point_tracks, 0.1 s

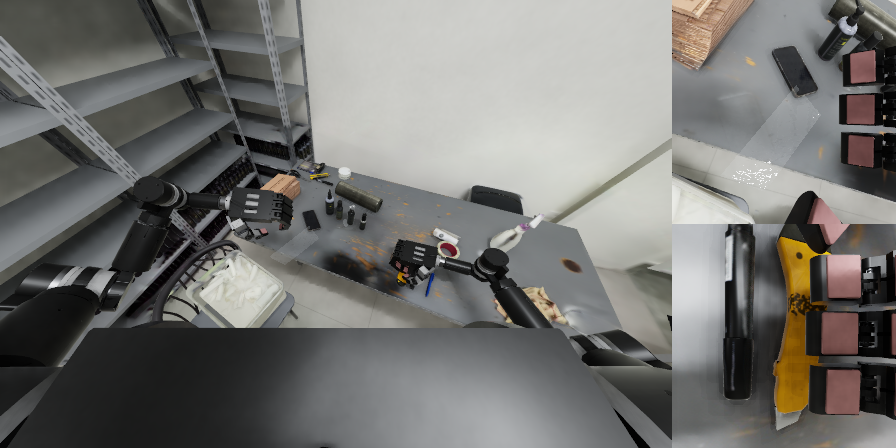R 302 230 878, -75 66 7, -26 -39 88, 10, tips -20 94 158, -30 99 129, -35 119 107, -33 137 81. L -247 17 735, 41 89 20, -66 44 -61, 52, tips -23 -98 157, -27 -151 165, -32 -172 141, -32 -191 113. Base. Camera 867, 1 -61 -79
0: (420.7, 256.7, 0.869)
1: (402.4, 275.3, 0.864)
2: (398.8, 271.2, 0.891)
3: (-0.020, 0.094, 0.158)
4: (-0.030, 0.099, 0.129)
5: (-0.035, 0.119, 0.107)
6: (-0.033, 0.137, 0.081)
10: (257.6, 200.3, 0.711)
11: (264.6, 232.7, 0.713)
12: (280.6, 224.3, 0.757)
13: (-0.023, -0.098, 0.157)
14: (-0.027, -0.151, 0.165)
15: (-0.032, -0.172, 0.141)
16: (-0.032, -0.191, 0.113)
base: (0.000, 0.000, 0.000)

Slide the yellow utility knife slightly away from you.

0: (420.5, 258.4, 0.879)
1: (402.4, 276.7, 0.874)
2: (398.8, 272.8, 0.900)
5: (-0.034, 0.119, 0.106)
6: (-0.033, 0.136, 0.081)
10: (257.7, 200.3, 0.712)
11: (264.7, 232.7, 0.713)
12: (280.6, 224.3, 0.757)
13: (-0.023, -0.099, 0.157)
16: (-0.032, -0.190, 0.113)
